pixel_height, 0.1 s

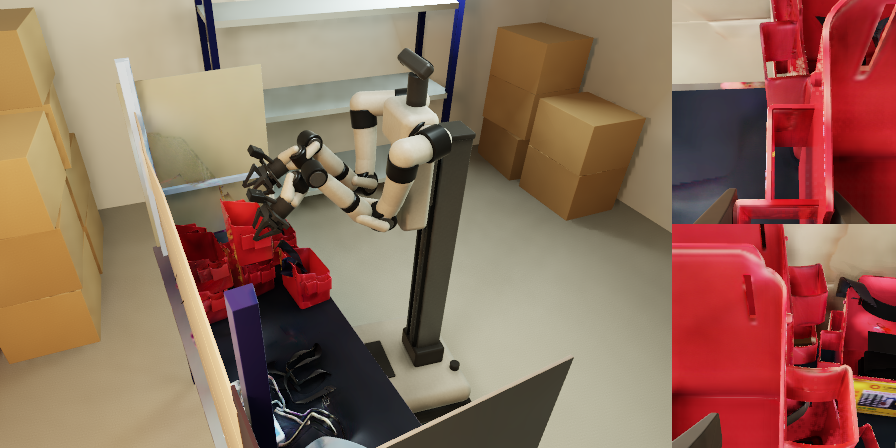R -268 776 1321, -80 50 -33, -39 -1 92, 63. L -229 824 1151, -70 65 -30, -39 1 92, 31. Base. Camera 1124, 0 56 83, 100 0 0

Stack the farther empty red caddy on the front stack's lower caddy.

R249191342501501497501 L256234300500500500469 B500500500
